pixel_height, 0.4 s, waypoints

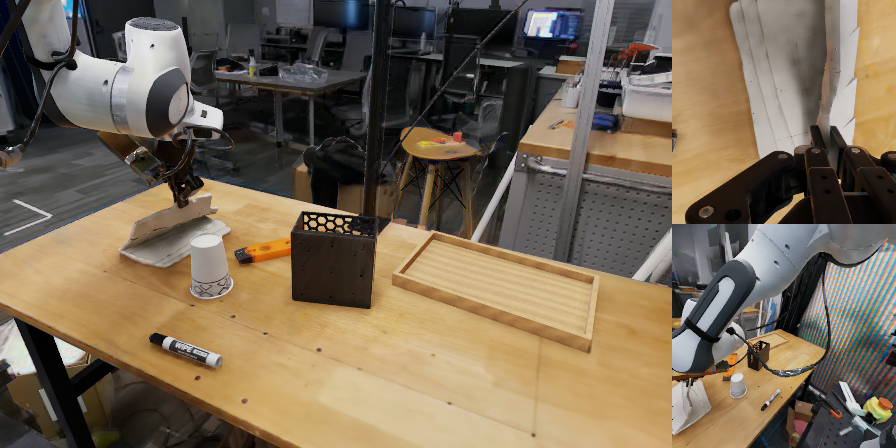R -296 365 798, -11 94 31, -75 -29 60, 9. Camera 466, 1 46 89, 100 -2 0

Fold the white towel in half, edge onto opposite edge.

R185215076503498504492
